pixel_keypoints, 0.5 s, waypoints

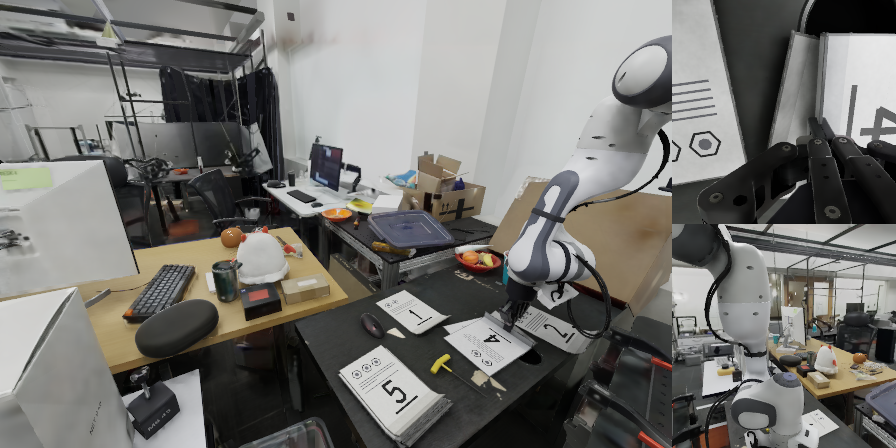R 525 314 823, -7 94 33, -88 10 -47, 2. Camera 615, 0 -93 -36

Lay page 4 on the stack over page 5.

R691505357679568361676568368
